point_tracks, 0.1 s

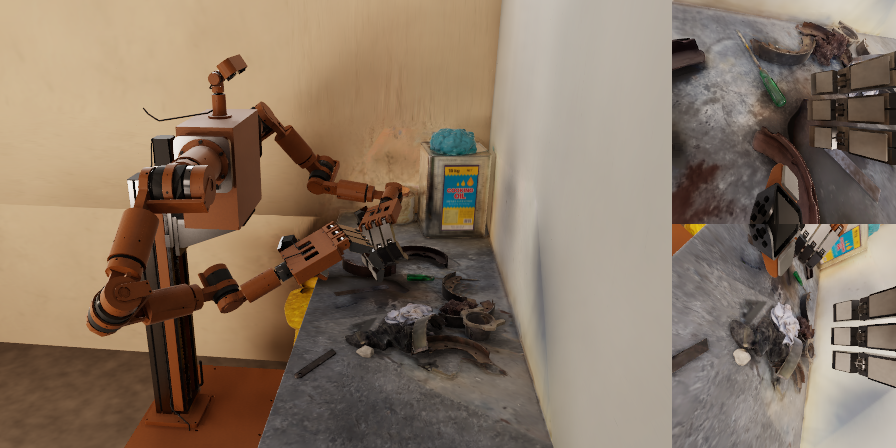R 5 130 1586, 23 72 66, -87 -14 47, 83, tips -131 -41 141, -187 -136 129, -164 -166 127, -137 -190 114. L 152 110 2029, 34 82 46, 50 25 -83, 50, tips -133 59 129, -143 115 128, -119 143 127, -95 167 116. Camera 871, 0 -94 -34
0: (326.8, 241.4, 1.507)
1: (355.3, 276.8, 1.562)
2: (321.1, 269.8, 1.610)
3: (-0.131, -0.041, 0.141)
4: (-0.187, -0.136, 0.129)
5: (-0.164, -0.166, 0.127)
6: (-0.137, -0.190, 0.114)
10: (370.0, 227.5, 1.974)
11: (387.1, 259.8, 2.000)
12: (375.5, 253.6, 2.058)
13: (-0.133, 0.059, 0.129)
14: (-0.143, 0.115, 0.128)
15: (-0.119, 0.143, 0.127)
16: (-0.095, 0.167, 0.116)

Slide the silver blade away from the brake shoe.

0: (331.4, 236.6, 1.520)
1: (357.7, 273.0, 1.575)
2: (322.6, 267.1, 1.617)
10: (369.9, 225.4, 1.978)
11: (386.7, 257.5, 2.006)
12: (374.2, 251.9, 2.061)
13: (-0.133, 0.060, 0.129)
14: (-0.144, 0.116, 0.128)
15: (-0.120, 0.143, 0.127)
